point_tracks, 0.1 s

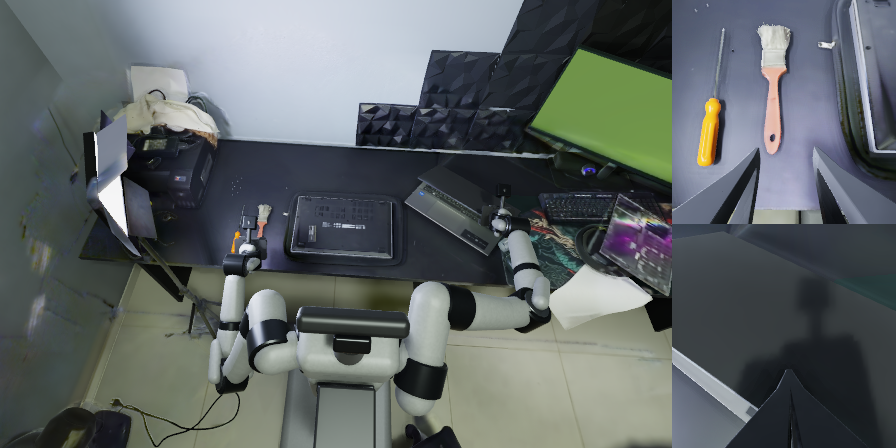R 529 -40 1265, 5 -22 98, 99 12 -2, 0. L -269 61 1240, 3 -22 98, 100 5 -2, 40. Camera 1191, 1 -52 -85
0: (501.3, 219.4, 1.148)
1: (484.8, 212.1, 1.265)
2: (490.5, 212.7, 1.265)
10: (247.9, 252.3, 1.123)
11: (265.9, 242.4, 1.239)
12: (248.5, 241.5, 1.240)

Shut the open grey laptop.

0: (496.3, 225.8, 1.163)
1: (479.9, 219.4, 1.282)
2: (485.6, 220.0, 1.281)
10: (247.9, 252.3, 1.123)
11: (266.0, 242.4, 1.239)
12: (248.4, 241.5, 1.240)
